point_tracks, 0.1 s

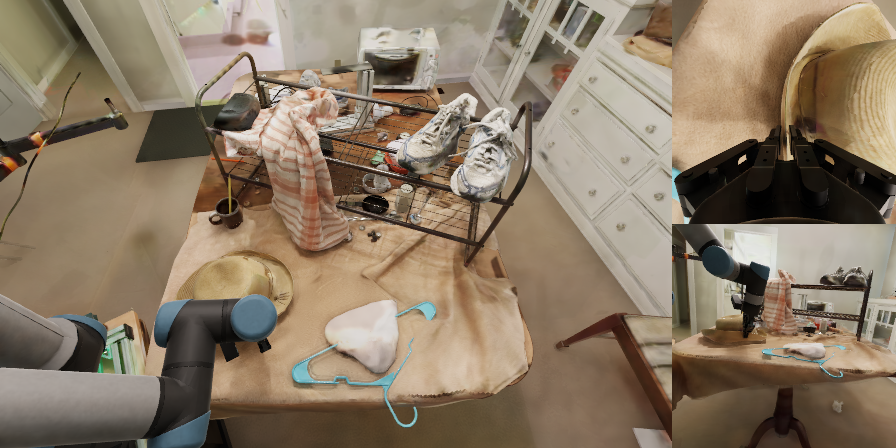R -203 260 782, -23 36 90, -45 -86 23, 11. Camera 849, -1 -59 -81
0: (255.8, 323.6, 0.673)
1: (258.3, 332.5, 0.778)
2: (253.6, 321.1, 0.785)

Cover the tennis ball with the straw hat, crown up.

0: (256.2, 324.2, 0.673)
1: (259.6, 335.4, 0.777)
2: (253.0, 319.3, 0.787)
